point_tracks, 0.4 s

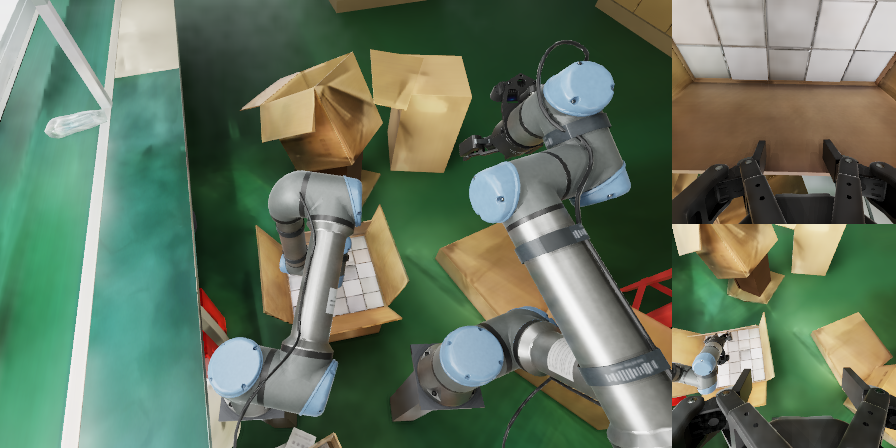R 334 -152 786, -1 11 99, 100 -4 2, 88. L -37 36 1444, -17 -8 98, -97 20 -15, 58. Camera 1725, 0 -56 -83
0: (512.4, 137.2, 0.666)
1: (461.0, 157.1, 0.784)
2: (508.6, 155.1, 0.787)
10: (331.6, 236.0, 1.326)
11: (317.9, 234.7, 1.438)
12: (336.3, 230.7, 1.450)

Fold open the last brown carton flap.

10: (330.2, 229.0, 1.333)
11: (316.7, 228.2, 1.446)
12: (334.9, 224.3, 1.457)
